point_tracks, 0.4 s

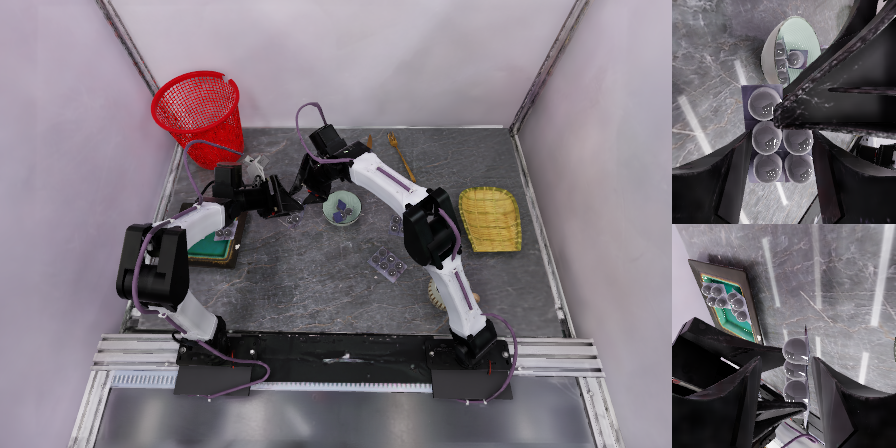R -100 -78 1002, -58 19 79, 78 42 47, 45. L -115 -44 996, 78 -14 61, 58 -19 -79, 50. Camera 956, -4 -49 -87
0: (323.6, 183.1, 0.907)
1: (289.2, 189.9, 0.987)
2: (309.0, 200.7, 1.017)
10: (252.6, 213.4, 0.923)
11: (299.9, 204.8, 0.968)
12: (287.3, 210.5, 1.024)

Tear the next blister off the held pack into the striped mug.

0: (319.6, 187.0, 0.927)
1: (286.5, 194.3, 1.007)
2: (306.2, 205.3, 1.036)
10: (252.6, 213.4, 0.923)
11: (299.3, 205.1, 0.971)
12: (287.9, 210.3, 1.021)
